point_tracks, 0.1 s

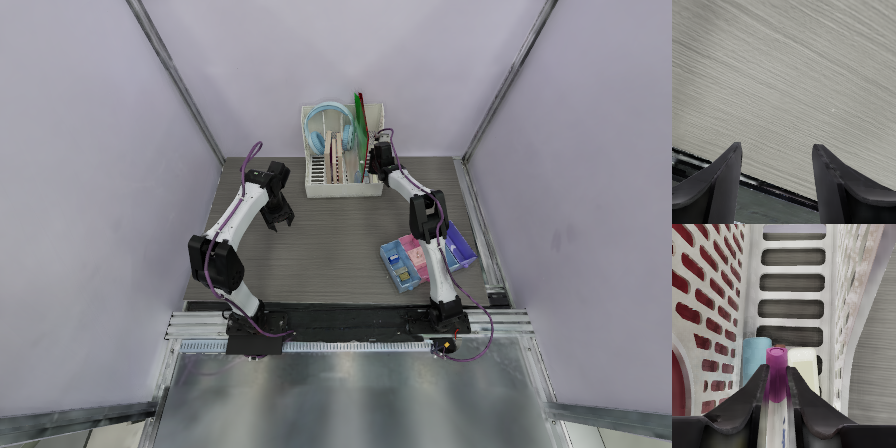R 159 -255 1169, -11 -46 88, 99 1 13, 11. L -188 3 927, -9 33 94, 87 -43 24, 42. Camera 966, -3 -50 -86
0: (379.3, 173.7, 1.063)
1: (368.8, 165.5, 1.167)
2: (375.8, 165.7, 1.171)
10: (277.7, 211.8, 0.815)
11: (289.8, 221.0, 0.935)
12: (273.6, 228.8, 0.920)

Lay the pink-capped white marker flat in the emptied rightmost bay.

0: (379.5, 173.2, 1.060)
1: (367.5, 164.7, 1.162)
2: (377.3, 165.0, 1.168)
10: (277.8, 211.8, 0.815)
11: (289.8, 221.0, 0.935)
12: (273.7, 228.7, 0.920)
